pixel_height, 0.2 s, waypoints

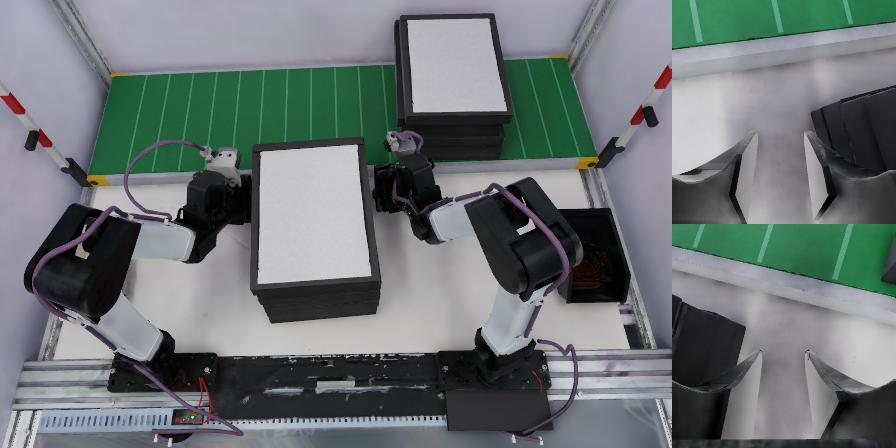R 72 919 559, -34 55 76, 94 15 31, 36. L -226 920 538, 23 55 80, 97 -16 -17, 38. Camera 953, -3 89 46, 100 4 0

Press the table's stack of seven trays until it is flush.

R372188038500495505501 L258197039501505496501
